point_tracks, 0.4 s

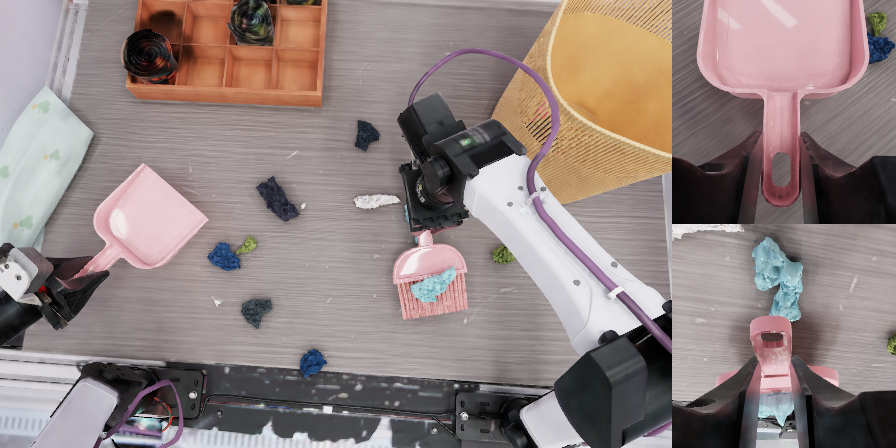R 141 3 686, -2 16 99, 99 -14 5, 22. L -359 64 638, 57 -58 58, 76 63 -12, 25. Camera 751, 0 -18 -98
0: (445.0, 212.0, 0.568)
1: (411.6, 227.6, 0.685)
2: (437.2, 223.9, 0.687)
10: (12.6, 325.5, 0.569)
11: (104.7, 277.2, 0.635)
12: (83.5, 257.6, 0.641)

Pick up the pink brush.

0: (412.9, 199.4, 0.553)
1: (389.7, 207.0, 0.672)
2: (402.0, 204.0, 0.673)
10: (12.6, 325.5, 0.569)
11: (98.8, 271.7, 0.637)
12: (89.4, 263.0, 0.639)
